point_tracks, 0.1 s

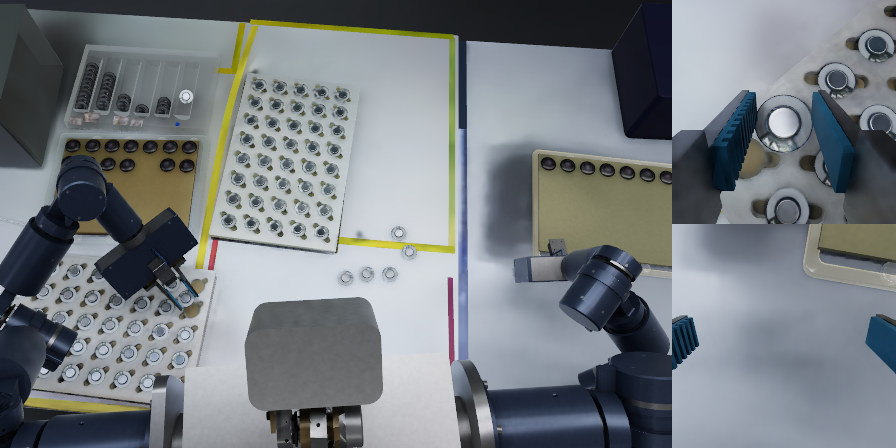R 394 90 1159, -2 11 99, 100 -4 2, 91. L -284 138 1138, 39 71 58, -74 62 -26, 30. Camera 1155, 0 -40 -92
0: (566.6, 268.7, 1.040)
1: (512.9, 272.3, 1.158)
2: (570.6, 270.1, 1.160)
10: (148.2, 254.0, 1.068)
11: (174.1, 306.1, 1.132)
12: (195.5, 288.8, 1.145)

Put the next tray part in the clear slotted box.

0: (567.3, 269.2, 1.041)
1: (513.6, 272.7, 1.159)
2: (571.3, 270.6, 1.161)
10: (148.0, 254.7, 1.068)
11: (177.5, 304.0, 1.134)
12: (191.4, 292.9, 1.142)
